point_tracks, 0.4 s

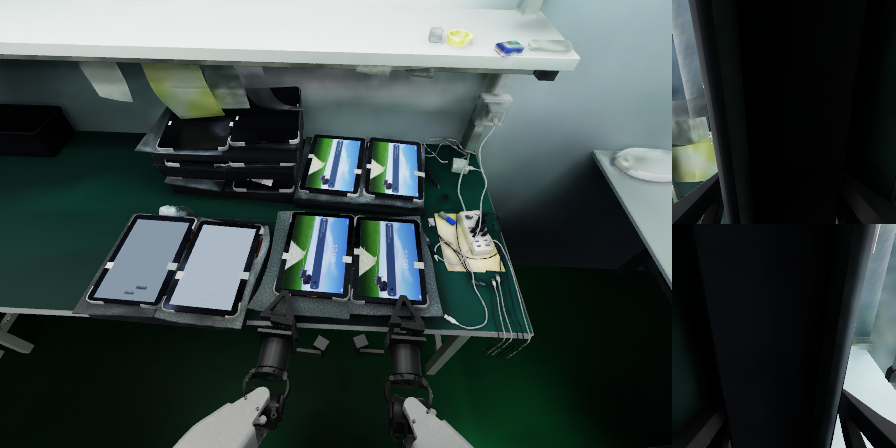R 143 182 722, 6 -76 64, 1 -65 -76, 64. L -108 172 726, 11 -74 66, -2 66 75, 63. Base. Head 0 52. Camera 723, 1 -61 -79
0: (405.5, 364.7, 0.645)
1: (398.7, 316.0, 0.754)
2: (404.9, 298.5, 0.690)
10: (273.9, 358.4, 0.647)
11: (288.3, 311.7, 0.757)
12: (284.7, 293.3, 0.694)
base: (0.000, 0.000, 0.000)
head: (0.000, 0.915)

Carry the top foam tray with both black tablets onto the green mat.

0: (411.1, 356.5, 0.631)
1: (402.2, 319.1, 0.755)
2: (408.4, 291.0, 0.696)
10: (272.7, 350.5, 0.630)
11: (287.7, 315.6, 0.755)
12: (285.7, 286.5, 0.699)
base: (0.000, 0.000, -0.001)
